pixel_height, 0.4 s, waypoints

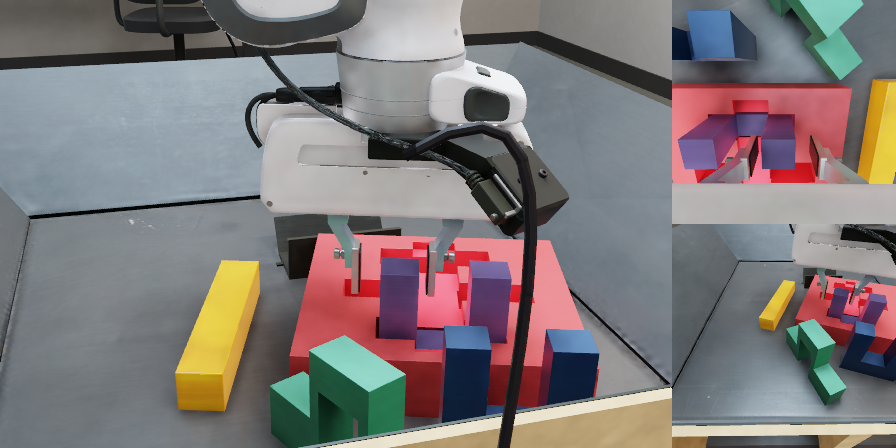R 45 295 585, 0 100 0, -100 0 8, 51. Camera 390, 0 39 92, 100 0 0

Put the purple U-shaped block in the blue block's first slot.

R400287086500499499501
